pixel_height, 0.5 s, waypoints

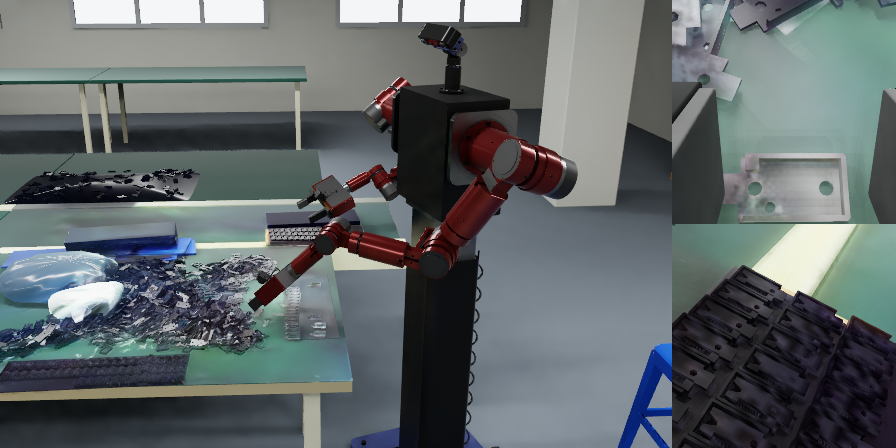R -97 761 2205, -85 41 -33, -46 -28 84, 78. L -203 821 1655, -65 71 28, 40 0 92, 34. Camera 855, 0 34 94, 100 0 0

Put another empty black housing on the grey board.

L256306017500500500501
